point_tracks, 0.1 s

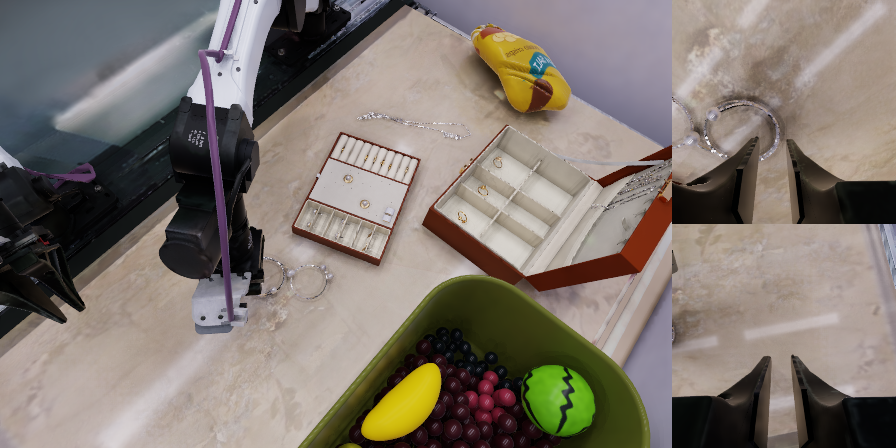R -301 95 479, 52 82 23, -77 57 -29, 16. L -137 76 645, 1 73 69, -100 6 -5, 23. Camera 645, 2 -45 -89
0: (-10.6, 220.7, 0.451)
1: (80.8, 299.7, 0.484)
2: (49.7, 319.9, 0.474)
10: (230.2, 215.3, 0.562)
11: (230.1, 275.7, 0.644)
12: (258.7, 273.8, 0.646)

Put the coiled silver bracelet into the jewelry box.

0: (-10.5, 220.7, 0.451)
1: (80.9, 299.6, 0.484)
2: (49.7, 319.9, 0.474)
10: (228.7, 223.1, 0.577)
11: (229.0, 279.7, 0.660)
12: (257.6, 278.0, 0.662)
